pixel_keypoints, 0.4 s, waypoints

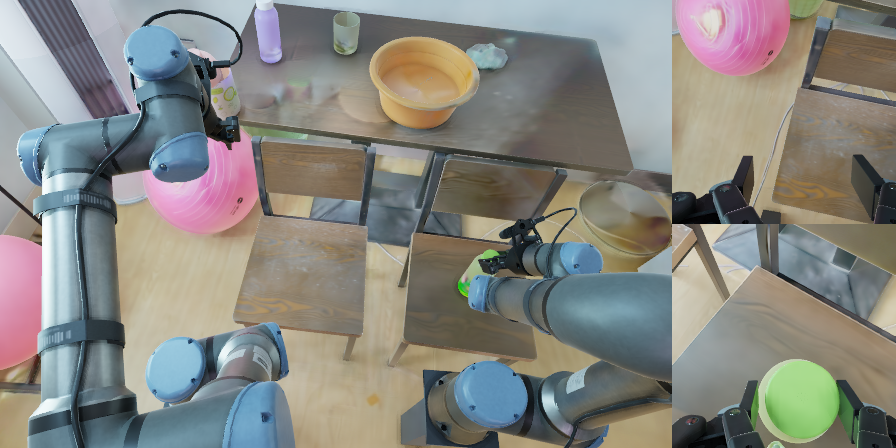R 419 94 1105, -23 7 97, 91 -35 24, 54. L -253 -159 831, -6 20 98, 99 -8 8, 67. Camera 1180, 3 -52 -85

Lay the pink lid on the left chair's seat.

R689542468643552469673532474 L360344500400381500354386500
